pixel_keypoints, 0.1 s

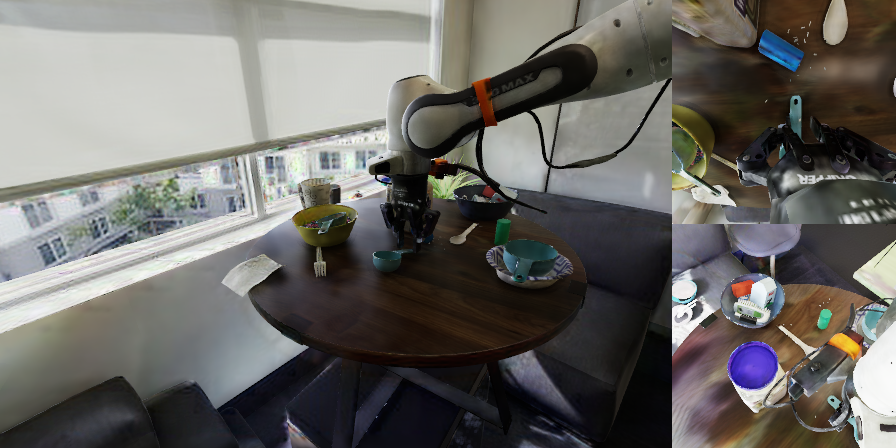R 164 47 763, 7 93 37, 71 21 -67, 40. Camera 374, -7 -93 -37

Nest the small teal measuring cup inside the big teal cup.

R570464510558533513583545507
